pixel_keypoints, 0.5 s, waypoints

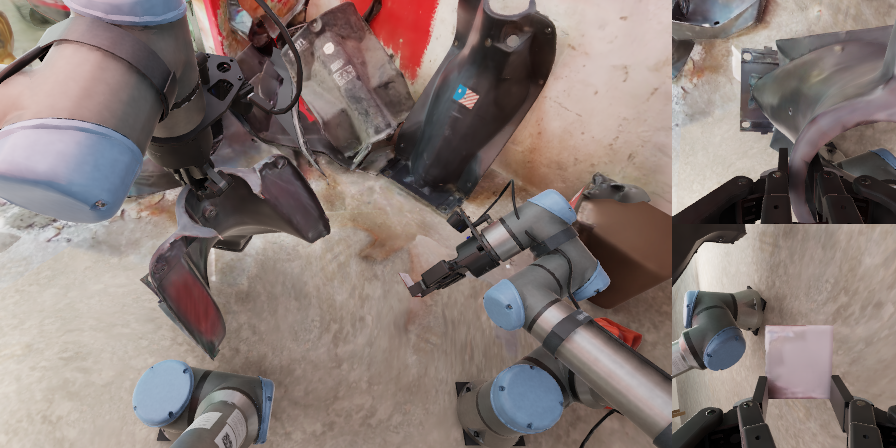R 174 142 784, -76 56 34, 52 19 83, 49. L -200 -51 533, -17 38 91, 81 58 -9, 16. Camera 980, 3 -57 -82

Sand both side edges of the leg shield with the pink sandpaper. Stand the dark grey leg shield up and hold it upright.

R633548526582594543592594526 L359376524374451520361440514
